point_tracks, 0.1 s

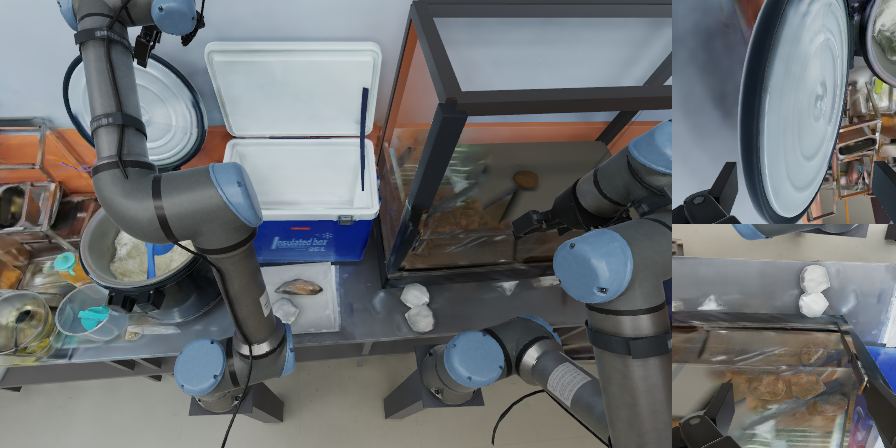R 404 20 713, -3 37 93, -99 10 -8, 87. L -468 -426 885, -53 32 78, -13 88 -45, 88. Camera 1234, 2 -54 -84
0: (576.3, 209.4, 0.602)
1: (561.9, 231.3, 0.717)
2: (511.4, 236.7, 0.709)
10: (154.9, 15.9, 0.791)
11: (140.6, 68.3, 0.861)
12: (156.3, 39.7, 0.909)

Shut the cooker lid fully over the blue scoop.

0: (576.3, 209.3, 0.602)
1: (561.8, 231.2, 0.717)
2: (511.4, 236.6, 0.709)
10: (161.5, 14.0, 0.798)
11: (145.6, 65.0, 0.868)
12: (164.0, 37.9, 0.918)
